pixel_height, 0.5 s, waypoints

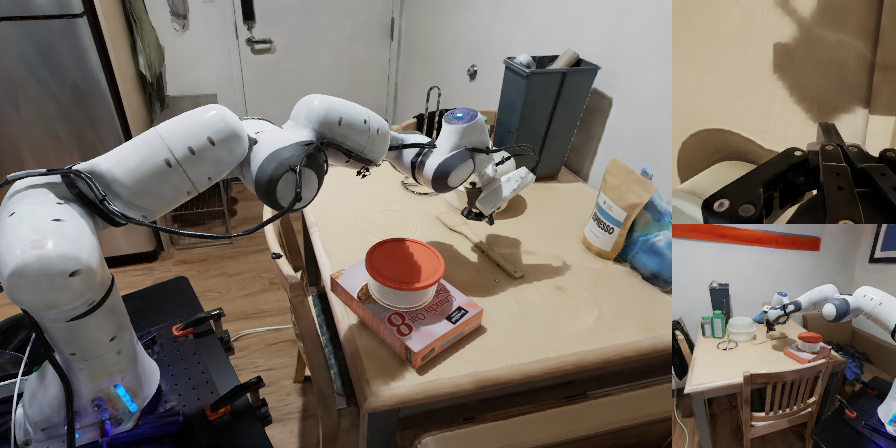R 394 630 937, 41 89 20, -81 46 -38, 0. Camera 688, 0 56 83, 100 0 0

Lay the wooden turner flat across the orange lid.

R489221056499500501501
